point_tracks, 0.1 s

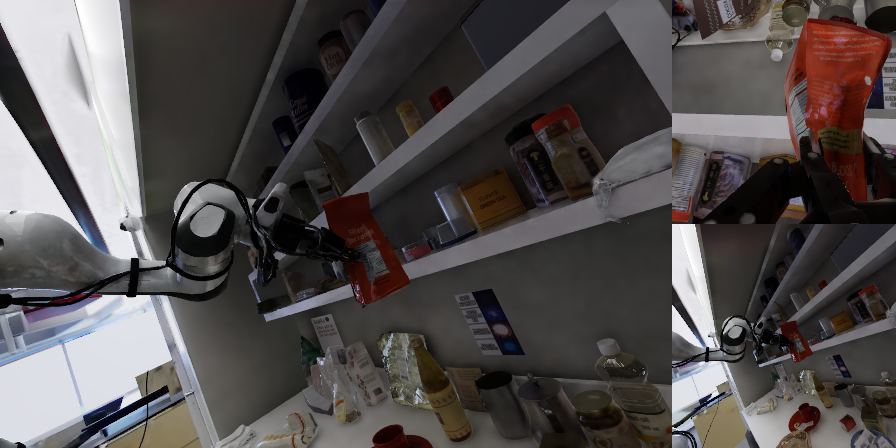R 36 67 656, 94 34 11, -24 36 90, 28. Camera 543, -41 -90 13
0: (297.1, 237.5, 0.643)
1: (357.8, 254.0, 0.634)
2: (350.8, 260.5, 0.678)

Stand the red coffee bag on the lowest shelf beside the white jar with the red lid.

0: (322.4, 200.4, 0.593)
1: (384.6, 221.0, 0.605)
2: (380.0, 225.3, 0.623)
